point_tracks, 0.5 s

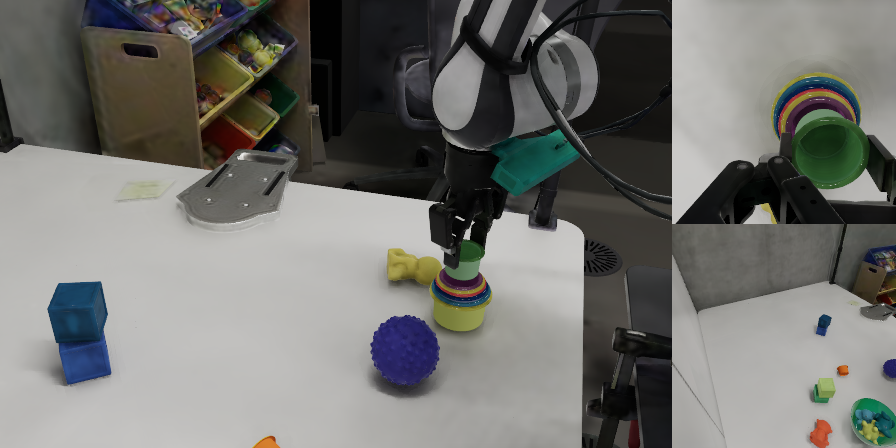R 172 38 966, -1 85 53, -72 36 -59, 55. Camera 646, 0 -85 -52
0: (474.3, 172.8, 0.903)
1: (481.5, 242.1, 0.988)
2: (447.3, 263.7, 0.944)

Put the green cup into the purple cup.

0: (472.2, 176.6, 0.907)
1: (471.2, 250.9, 0.980)
2: (455.2, 261.1, 0.960)
